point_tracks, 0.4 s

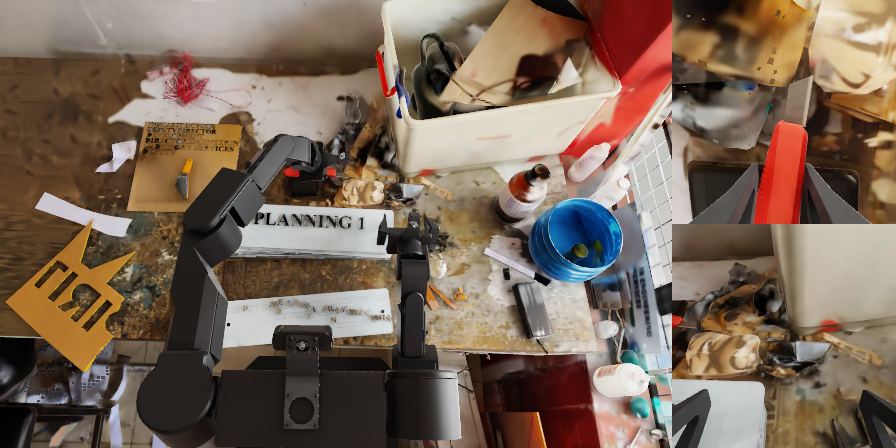R 174 -13 1199, 0 -73 69, 100 2 2, 99. L -37 -150 1324, 31 15 94, -1 99 -15, 31. Camera 1234, 1 -37 -93
0: (410.2, 255.5, 1.116)
1: (381.5, 218.4, 1.198)
2: (428.5, 219.4, 1.200)
10: (306.7, 158.3, 1.211)
11: (322.5, 179.2, 1.320)
12: (322.7, 161.4, 1.328)

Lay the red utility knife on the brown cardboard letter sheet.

10: (277.8, 154.5, 1.196)
11: (293.8, 165.3, 1.312)
12: (291.4, 158.6, 1.314)
